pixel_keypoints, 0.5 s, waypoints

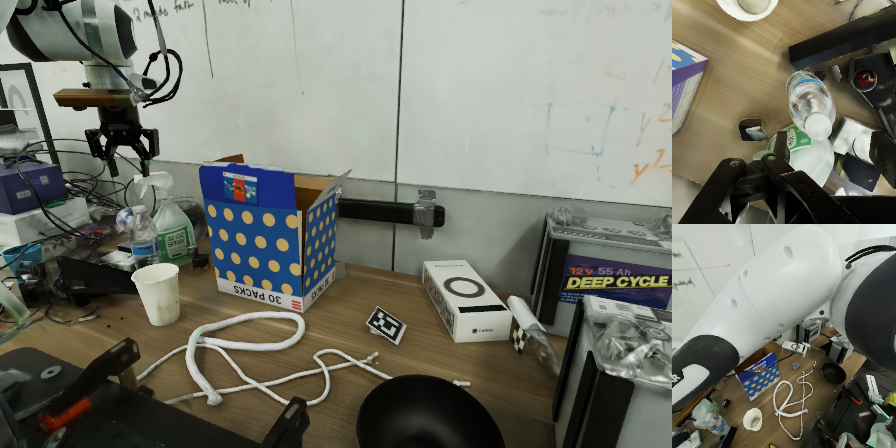R -454 -110 806, -1 94 33, -100 1 -6, 60. Camera 451, -2 -94 -35

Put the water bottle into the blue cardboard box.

R291381549321458548283461549
